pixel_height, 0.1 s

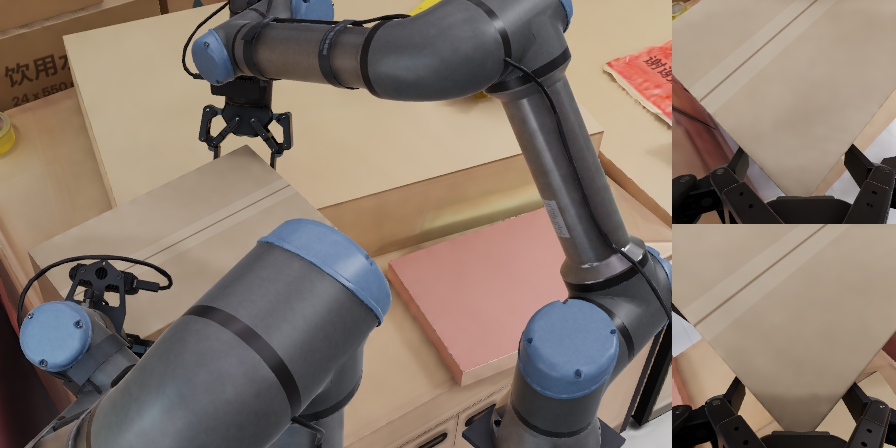R -150 1109 1203, -8 84 -53, -99 0 14, 88. L -301 1107 851, 1 81 59, 98 9 -15, 88. Camera 1311, 0 71 70, 100 0 0

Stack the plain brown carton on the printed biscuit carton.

R245173203500500500499 L118345205500500500500
